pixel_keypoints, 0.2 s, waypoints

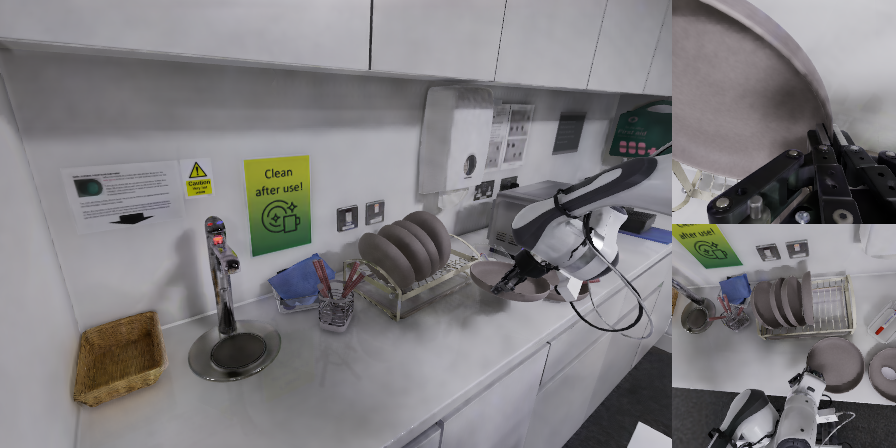R 434 177 873, -29 64 71, -67 39 -63, 6. Camera 555, 0 -94 -33

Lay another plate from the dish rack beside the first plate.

R695598504665625506664631513
